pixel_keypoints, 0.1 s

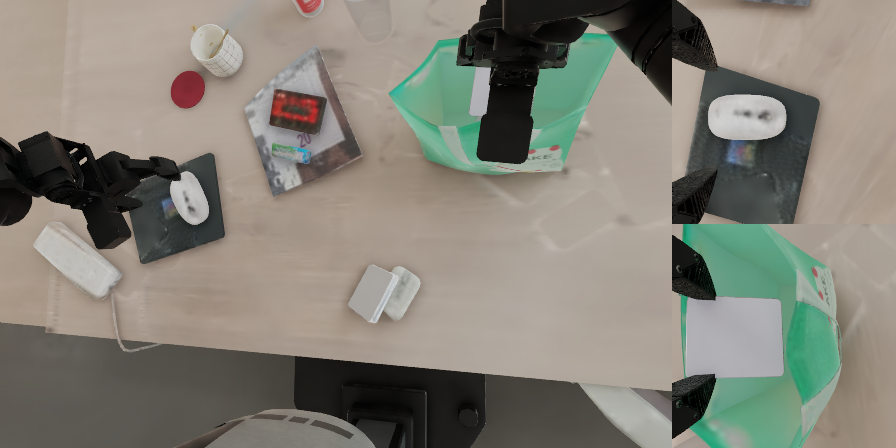R 231 -218 582, 31 -17 94, -95 -13 29, 69. L -347 -65 866, 26 9 96, -85 50 19, 92. Camera 851, -26 -8 -96

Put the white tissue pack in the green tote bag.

R664280662674298647641300623 L284436500
